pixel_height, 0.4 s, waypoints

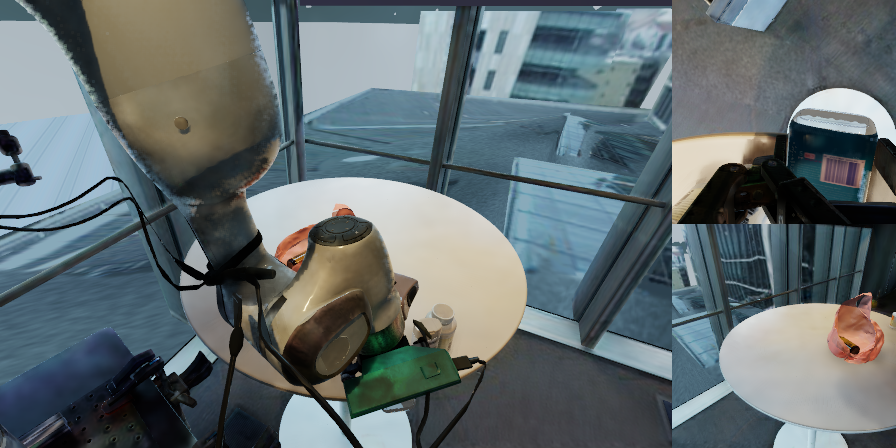R 90 524 313, 25 97 4, -95 26 -15, 66. Camera 548, -1 53 85, 100 1 0

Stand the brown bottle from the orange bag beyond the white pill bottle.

R389333133501505501499
